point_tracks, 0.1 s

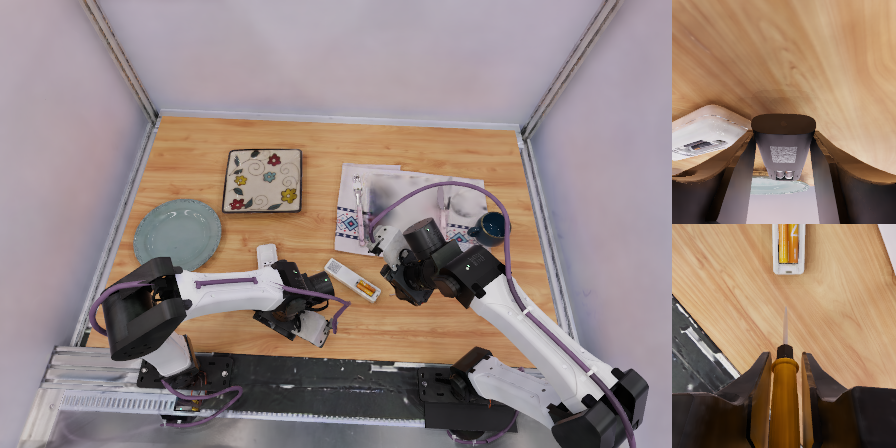R 139 137 822, -40 19 90, 58 -70 41, 18. L -157 196 915, -19 38 91, -45 79 -42, 39. Camera 937, 1 -47 -88
0: (439.1, 286.9, 0.714)
1: (397.9, 296.7, 0.814)
2: (407.2, 282.7, 0.829)
10: (270.6, 297.2, 0.806)
11: (262.0, 319.5, 0.902)
12: (275.2, 297.1, 0.927)

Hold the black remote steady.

0: (439.0, 287.0, 0.714)
1: (400.0, 293.4, 0.817)
2: (404.9, 286.0, 0.825)
10: (272.9, 292.5, 0.800)
11: (266.9, 316.4, 0.895)
12: (272.2, 297.9, 0.916)
